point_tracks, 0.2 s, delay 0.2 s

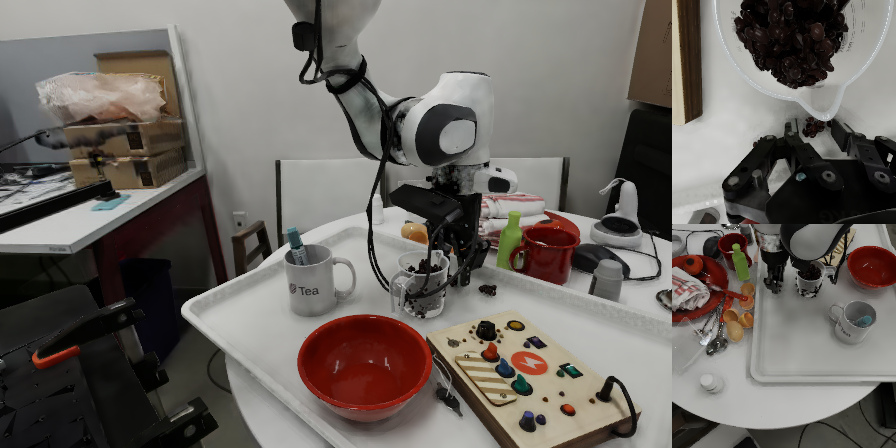R 212 95 704, 4 93 36, -45 -31 84, 41. Camera 396, -7 -92 -39
0: (457.6, 213.9, 0.661)
1: (465.2, 283.5, 0.679)
2: (441.6, 269.4, 0.730)

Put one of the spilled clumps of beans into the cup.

0: (457.2, 218.2, 0.663)
1: (465.7, 286.8, 0.683)
2: (442.3, 272.4, 0.734)
